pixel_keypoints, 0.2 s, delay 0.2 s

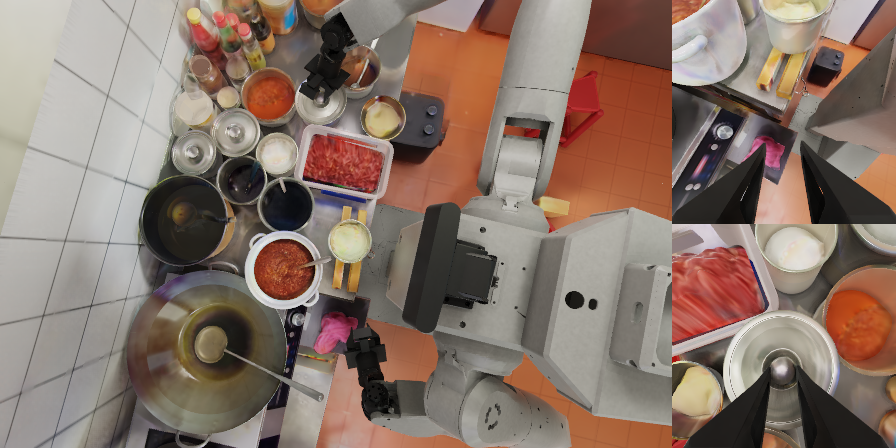R -41 -353 1085, -24 42 88, -83 -55 4, 30. L 66 286 1071, -12 -57 81, 98 -19 1, 40. Camera 1422, -1 -8 -100

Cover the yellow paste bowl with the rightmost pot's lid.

R497255499487312495482306493 L532714500536654500511661500
